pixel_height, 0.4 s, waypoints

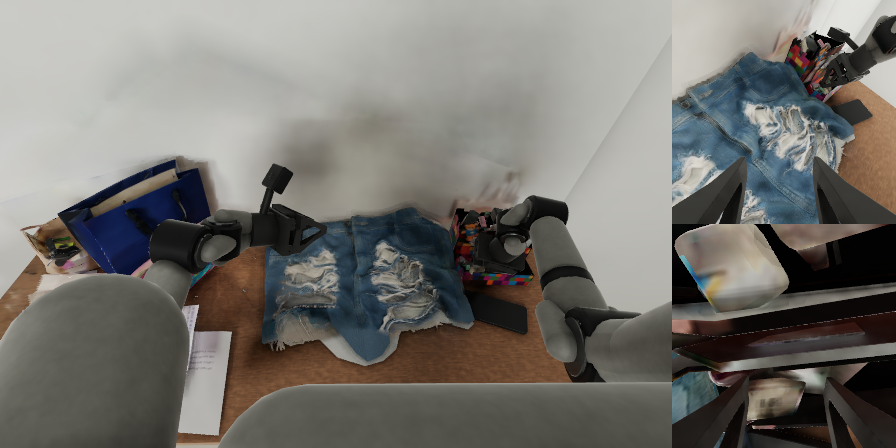R 355 643 496, -8 95 29, 96 15 -22, 46. L -41 447 437, 78 41 46, 60 -31 -74, 41. Base. Camera 687, 0 71 70, 100 0 0

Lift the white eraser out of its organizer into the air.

R488266043500500500499 L315226240500500500501 B500500500
